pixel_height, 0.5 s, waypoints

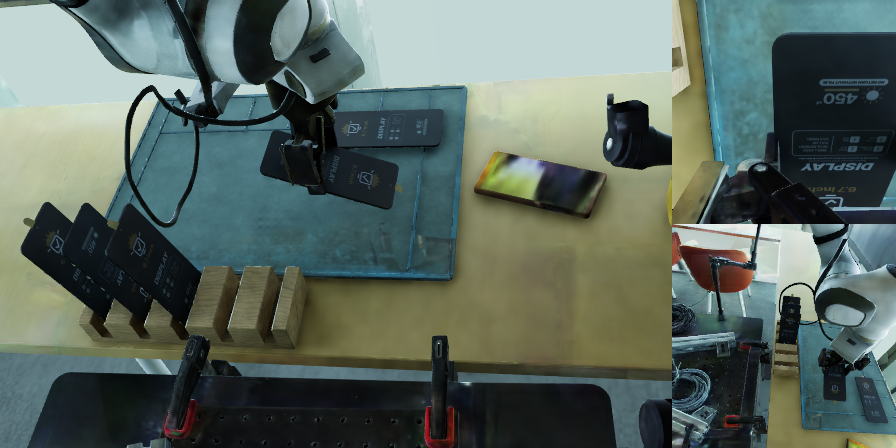R -135 618 619, -3 100 1, 17 -1 98, 72. Camera 714, -14 75 64, 98 19 0

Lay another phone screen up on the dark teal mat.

R360170040494498465459
